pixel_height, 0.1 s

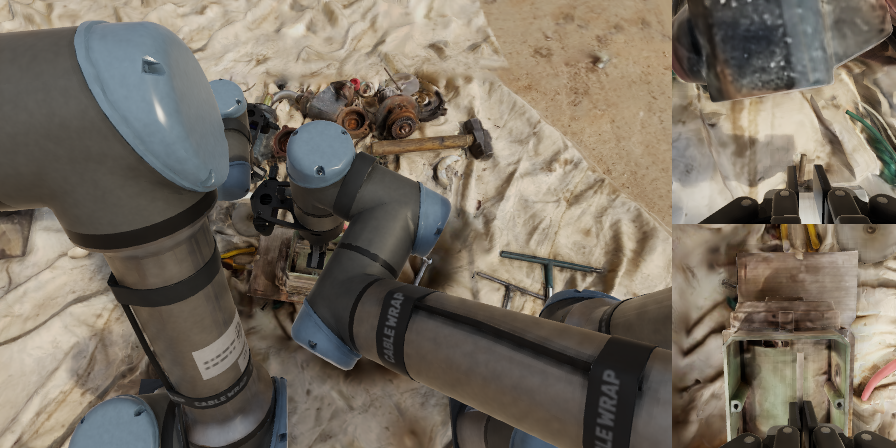R -34 681 233, -4 100 -1, 14 2 99, 6. L -234 841 459, -13 99 5, 91 14 -38, 15. Camera 853, -1 93 38, 100 1 0

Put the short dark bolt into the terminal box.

R319250157500500500515 L242179012
